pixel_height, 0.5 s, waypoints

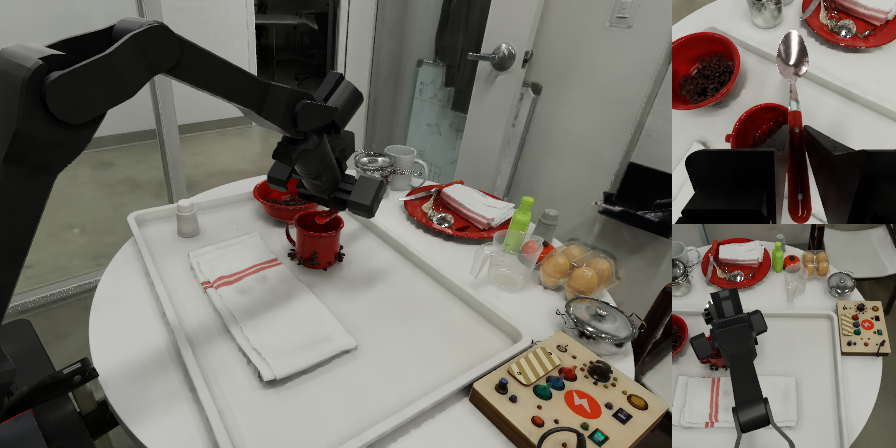R 15 332 639, 26 79 55, 89 2 -46, 11. Camera 461, 3 50 87, 100 -5 0

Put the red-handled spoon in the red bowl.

R283178126487488503489
